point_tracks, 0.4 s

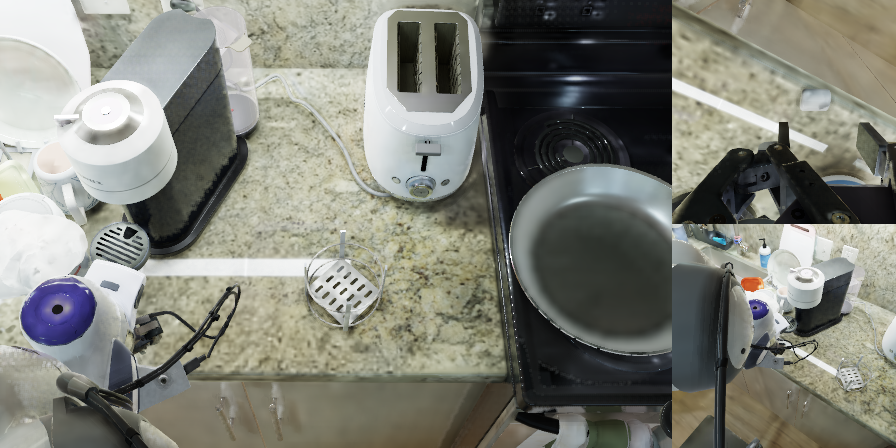R -299 184 1009, -10 31 95, -88 41 -23, 54. Camera 1047, 0 -50 -87
0: (103.7, 343.2, 0.896)
1: (146.1, 344.3, 1.018)
2: (95.4, 368.1, 1.001)

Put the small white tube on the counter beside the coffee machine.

0: (102.9, 343.0, 0.899)
1: (146.8, 346.9, 1.020)
2: (95.4, 370.5, 1.003)
